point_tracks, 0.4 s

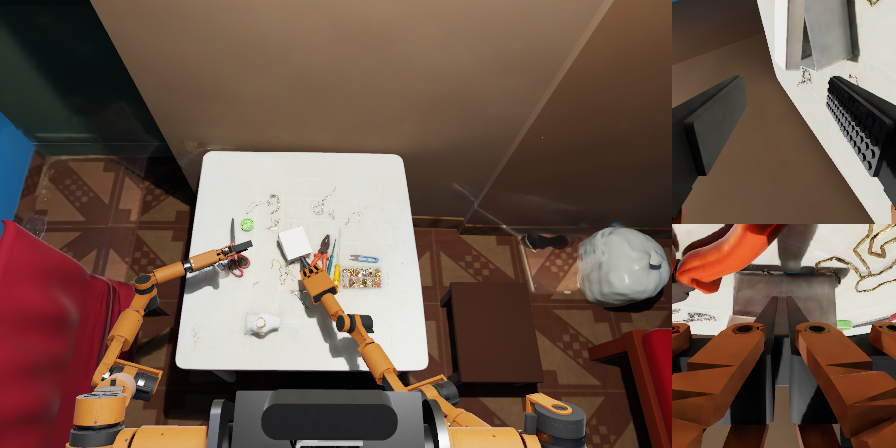R -109 128 1536, -40 -47 79, -89 40 -21, 0. L -289 71 1461, 82 -29 49, -43 24 87, 53. Camera 1496, 2 -42 -91
0: (316.6, 281.9, 1.441)
1: (306.4, 260.3, 1.538)
2: (301.1, 262.8, 1.534)
10: (211.1, 258.3, 1.402)
11: (243.8, 248.3, 1.493)
12: (249.6, 243.7, 1.430)

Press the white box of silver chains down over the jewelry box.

0: (314.9, 278.5, 1.441)
1: (304.8, 257.1, 1.537)
2: (299.4, 259.6, 1.533)
10: (211.5, 258.3, 1.401)
11: (244.1, 248.3, 1.492)
12: (250.1, 243.6, 1.427)
